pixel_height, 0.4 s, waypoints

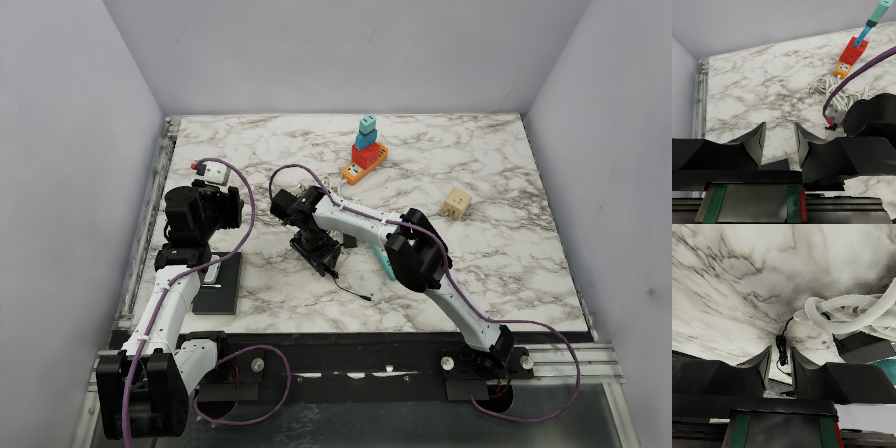R -26 944 410, 1 100 -1, 73 0 68, 31. L -241 777 504, 21 34 92, 97 0 -22, 45. Camera 960, 0 87 49, 100 0 0

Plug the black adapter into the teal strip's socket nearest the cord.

R325256076509504504512 L231200183499500500501
